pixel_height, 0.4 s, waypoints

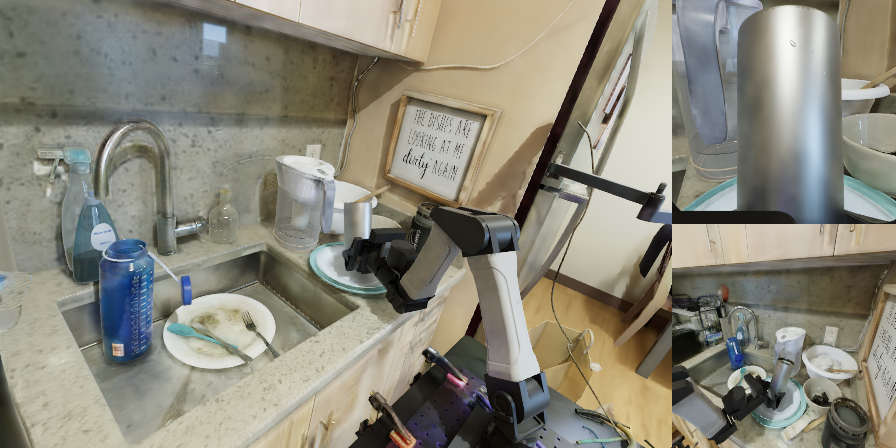R 135 449 843, -43 -7 90, 90 1 44, 69. Camera 502, 7 40 91, 98 -17 0

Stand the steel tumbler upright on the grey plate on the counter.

R354252054505499501460
